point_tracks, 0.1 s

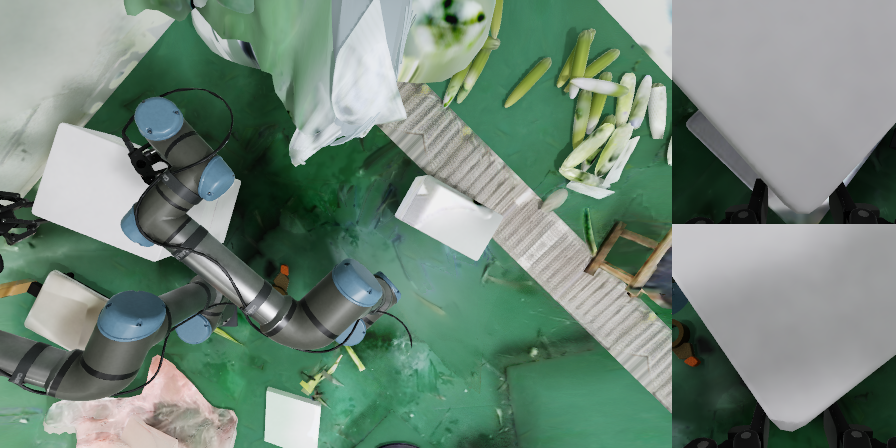R -378 -134 902, -25 16 96, -53 -85 1, 40. L -773 -32 919, 41 -20 89, 42 91 1, 44. Camera 1565, 0 10 -99
0: (181.4, 155.9, 0.788)
1: (195.7, 182.0, 0.902)
2: (183.6, 162.3, 0.903)
10: (-17.8, 220.6, 0.812)
11: (47.3, 223.1, 0.919)
12: (36.8, 200.9, 0.919)

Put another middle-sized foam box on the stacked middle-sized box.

0: (173.7, 159.3, 0.786)
1: (187.9, 183.2, 0.900)
2: (177.4, 166.8, 0.900)
10: (-22.4, 226.1, 0.811)
11: (42.7, 225.9, 0.917)
12: (33.5, 207.1, 0.917)
